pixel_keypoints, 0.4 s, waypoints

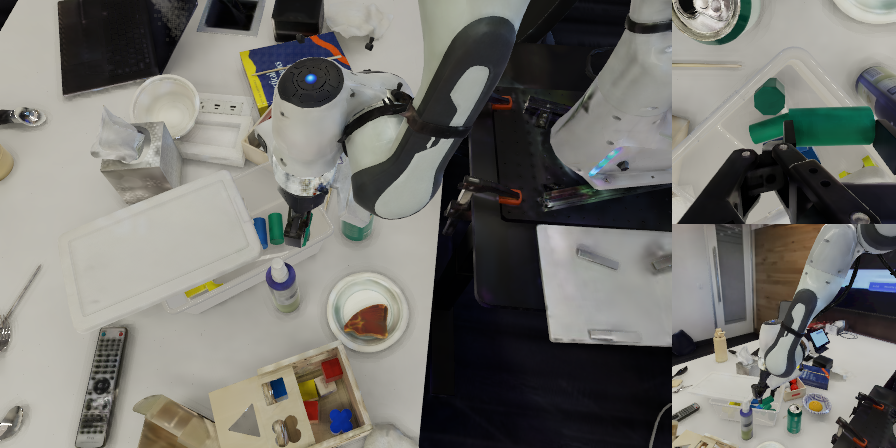R -59 0 817, -9 44 89, -19 87 -45, 59. Camera 894, 0 -45 -89

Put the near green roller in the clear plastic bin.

R464428624441466584443494608
